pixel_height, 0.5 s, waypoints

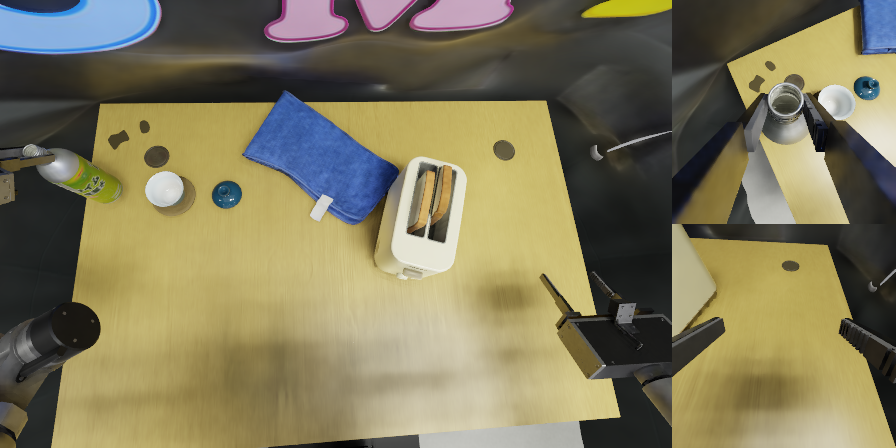R 482 569 36, -2 61 79, 100 -3 5, 92. L -468 503 233, 22 80 55, 92 2 -39, 28. Camera 731, 6 97 23, 100 -6 0

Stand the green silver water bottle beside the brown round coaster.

R571280162 L037157221499498499484
